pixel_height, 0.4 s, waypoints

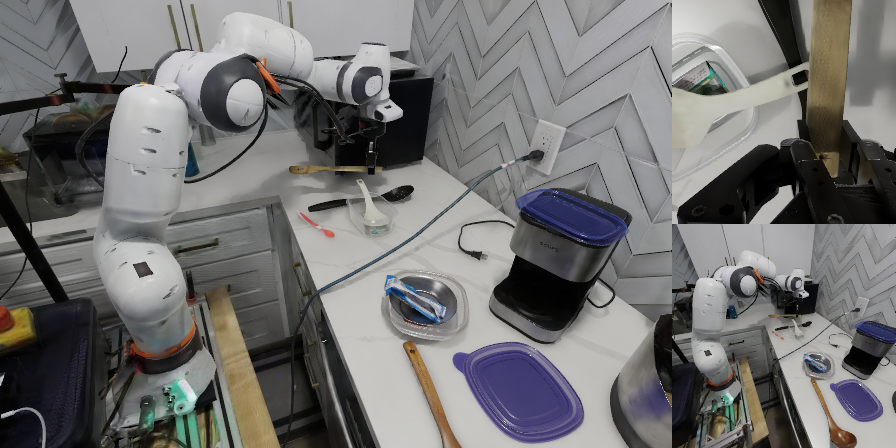R 102 457 963, 3 100 4, 14 -4 99, 25. Camera 582, -1 57 82, 100 2 0

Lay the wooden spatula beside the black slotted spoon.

R371175072498474502475
